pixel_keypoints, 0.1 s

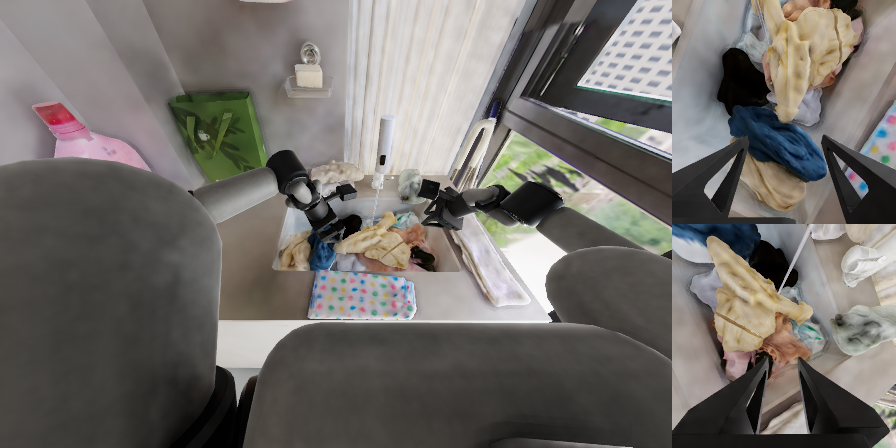R 265 -17 583, -38 27 89, 36 -84 41, 35. L -14 14 582, 36 51 78, 44 65 -63, 89. Base. Camera 471, 0 -70 -71

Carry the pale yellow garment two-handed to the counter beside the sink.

R624477503586517490586488501 L481472514507529509491492510 B500500500
